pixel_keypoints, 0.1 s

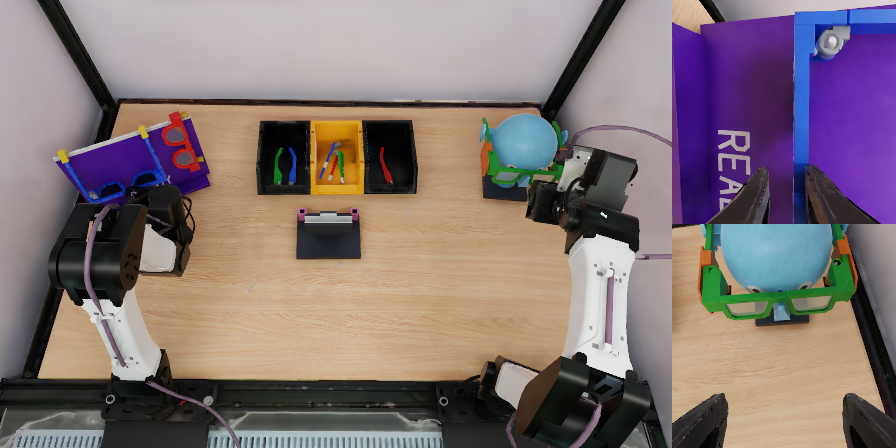R 383 -49 877, 9 -24 97, 99 14 -6, 60. L -430 -62 1036, -69 -48 54, -10 -67 -73, 19. Camera 964, 1 -50 -87

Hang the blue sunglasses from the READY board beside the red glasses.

R737481500691455499733463500 L327497498294443495302466499
